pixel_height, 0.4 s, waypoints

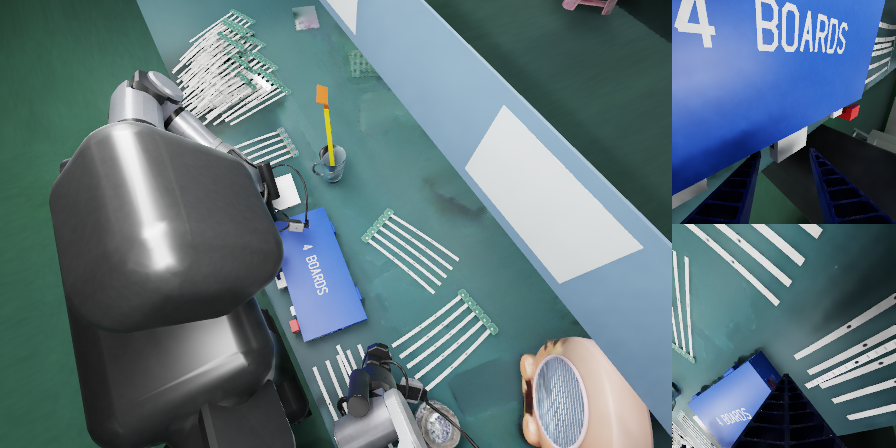R 85 877 50, 14 91 40, -31 42 -85, 0. L -166 921 275, 26 73 -63, 28 -68 -67, 50. Camera 969, 0 91 42, 100 0 0

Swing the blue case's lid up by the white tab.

R370356092500500500500 L280277056497498511499
